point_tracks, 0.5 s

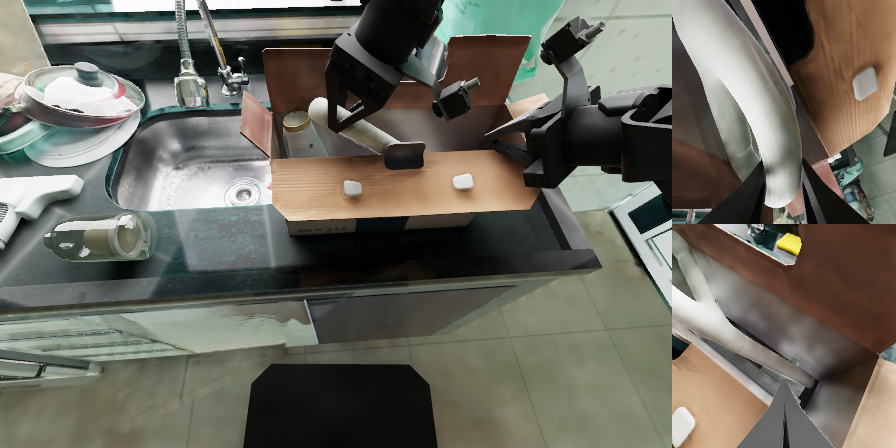R 198 -105 376, -49 -20 85, 77 -56 31, 0. L 6 -128 357, -41 49 77, -36 69 -63, 25. Base. Camera 492, 1 -49 -87
0: (615.4, 135.2, 0.274)
1: (488.4, 144.3, 0.373)
2: (498.0, 136.7, 0.379)
10: (398.7, 13.9, 0.265)
11: (334.3, 126.2, 0.343)
12: (347.2, 108.8, 0.372)
base: (0.000, 0.000, 0.000)

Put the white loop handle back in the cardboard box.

0: (613.7, 137.7, 0.276)
1: (488.0, 147.7, 0.376)
2: (497.6, 140.2, 0.382)
10: (399.4, 20.7, 0.272)
11: (333.7, 133.6, 0.344)
12: (351.3, 108.5, 0.385)
